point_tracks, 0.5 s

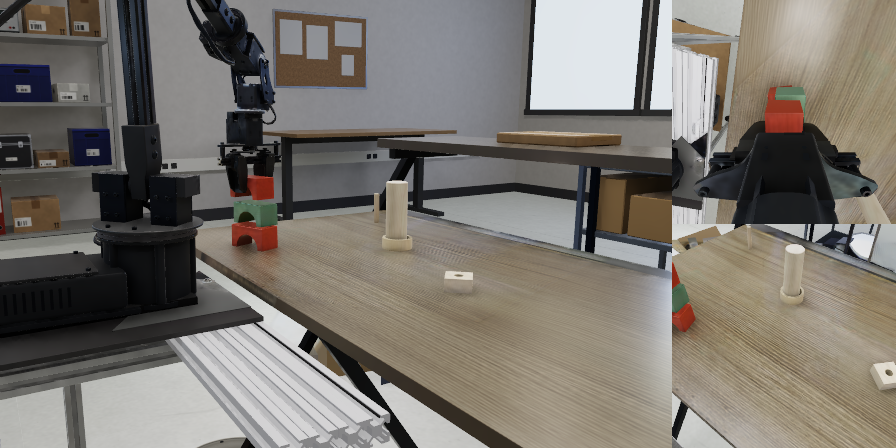R -116 -56 826, -1 99 17, 70 -12 70, 29. Camera 186, 0 -98 -19
0: (249.2, 92.7, 0.806)
1: (236.0, 184.3, 0.809)
2: (265.0, 181.8, 0.844)

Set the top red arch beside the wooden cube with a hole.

0: (289.3, 81.4, 0.768)
1: (276.0, 176.9, 0.781)
2: (302.4, 175.7, 0.799)
